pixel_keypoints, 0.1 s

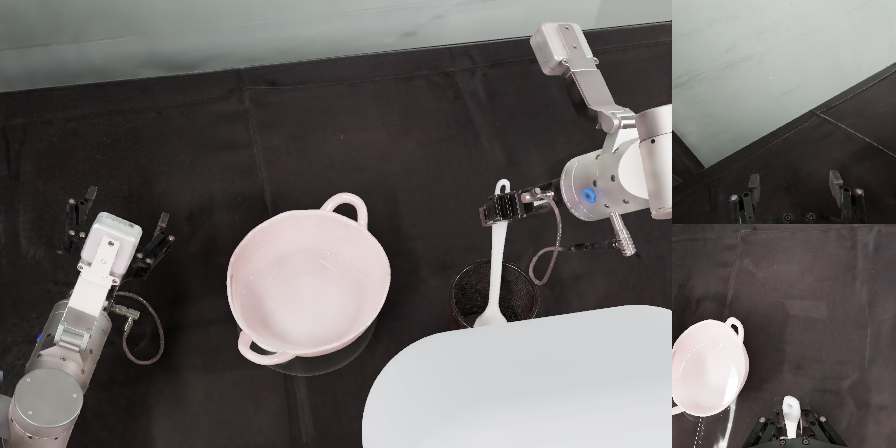R 161 -10 1095, -42 15 89, 89 -11 44, 15. L -219 -10 1163, 17 -73 66, 92 35 15, 70. Camera 1055, 0 -55 -83

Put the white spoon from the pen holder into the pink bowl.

R743421488659459493676456487
